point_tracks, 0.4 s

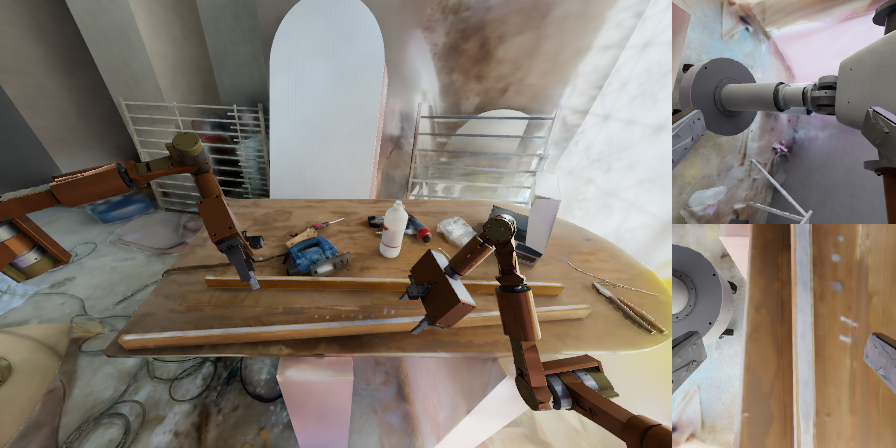R 187 224 577, -44 76 49, -5 -56 83, 84. L -165 107 437, 50 82 -28, 14 -40 -91, 84. Base. Camera 614, 1 -82 -57
0: (441.7, 282.7, 0.519)
1: (417.3, 332.2, 0.534)
2: (404.1, 295.8, 0.620)
10: (226.8, 228.2, 0.471)
11: (243.8, 274.5, 0.390)
12: (254.9, 284.2, 0.484)
base: (0.000, 0.000, 0.000)

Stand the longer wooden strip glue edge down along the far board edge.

0: (441.8, 282.8, 0.518)
1: (417.3, 332.3, 0.534)
2: (404.1, 295.8, 0.620)
10: (226.7, 228.2, 0.471)
11: (243.6, 274.4, 0.390)
12: (254.7, 284.1, 0.484)
base: (0.019, 0.008, 0.005)
